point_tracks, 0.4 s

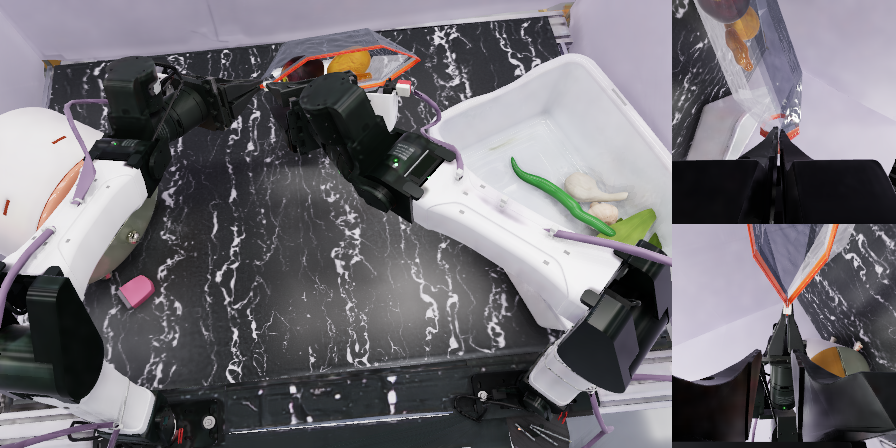R -75 -176 654, -39 -61 70, 9 73 68, 29. L -133 -216 722, 55 -58 59, -9 -75 -65, 2. Camera 825, -1 -35 -94
0: (312.9, 139.0, 0.570)
1: (279.7, 81.6, 0.637)
2: (285.5, 113.6, 0.670)
10: (193.0, 119.4, 0.651)
11: (248.6, 77.8, 0.715)
12: (251.6, 91.1, 0.729)

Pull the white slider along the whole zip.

0: (309.9, 141.8, 0.576)
1: (278.1, 86.1, 0.645)
2: (284.7, 118.5, 0.679)
10: (193.0, 119.3, 0.651)
11: (248.7, 78.3, 0.716)
12: (251.5, 90.6, 0.729)
